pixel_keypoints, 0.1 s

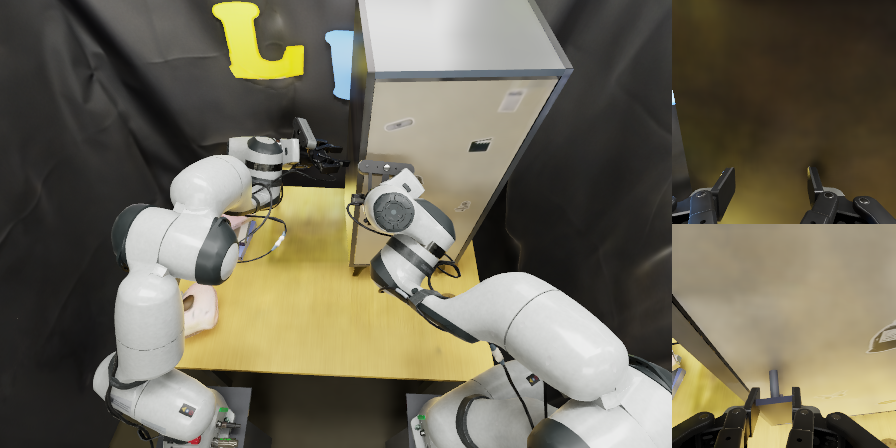R 104 -63 1020, 2 -13 99, 100 9 -1, 31. L 23 -208 1222, 90 -4 44, 33 73 -60, 64. Camera 1382, 1 -54 -84

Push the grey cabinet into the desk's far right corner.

R553462518547458516555460515 L483394495523408493515386491
